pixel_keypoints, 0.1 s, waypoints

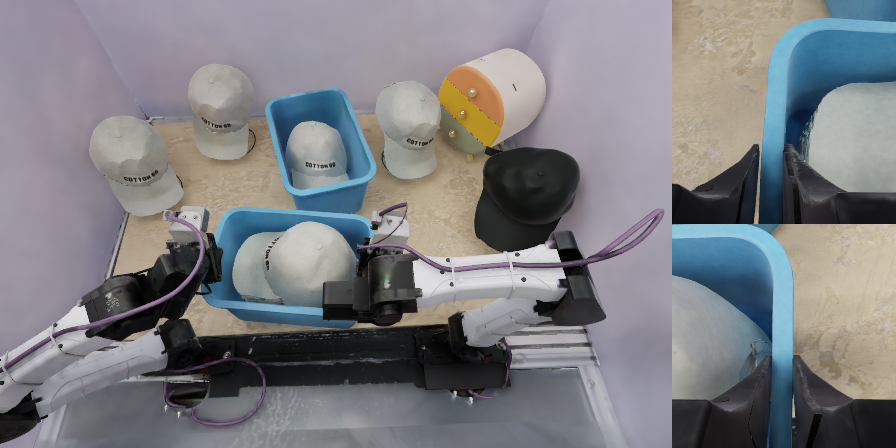R 73 73 755, 2 -48 88, 99 10 3, 15. L -249 54 770, 8 -55 83, 100 4 -7, 15. Camera 893, -1 -50 -87

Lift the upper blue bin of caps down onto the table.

R541621539536560530545560527 L366602534393545532383544531
